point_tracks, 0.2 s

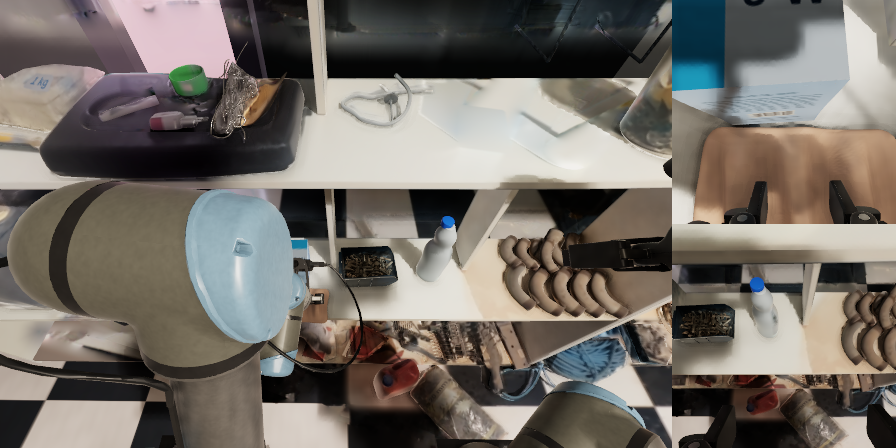R 347 45 397, 2 15 99, 100 -1 -2, 88. L -100 222 878, 1 29 96, 100 0 -1, 44. Camera 868, 0 -60 -80
0: (709.3, 252.3, 0.279)
1: (558.5, 258.3, 0.398)
2: (641.8, 257.6, 0.396)
10: (296.2, 297.9, 0.763)
11: (312.6, 300.4, 0.877)
12: (290.6, 300.3, 0.878)

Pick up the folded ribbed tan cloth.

10: (296.4, 298.5, 0.766)
11: (312.6, 300.9, 0.881)
12: (290.9, 300.9, 0.881)
